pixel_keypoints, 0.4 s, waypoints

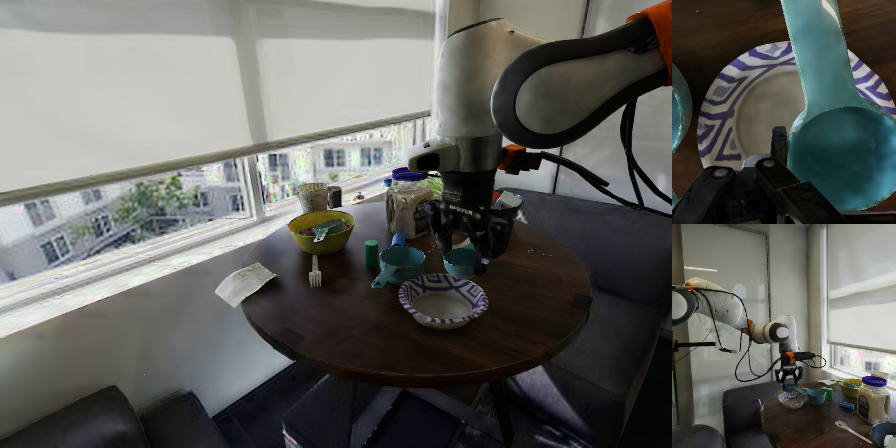R 212 65 572, 12 90 43, 60 28 -75, 61. Camera 389, -7 -92 -38

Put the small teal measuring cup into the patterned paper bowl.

R611470494601557481621572535
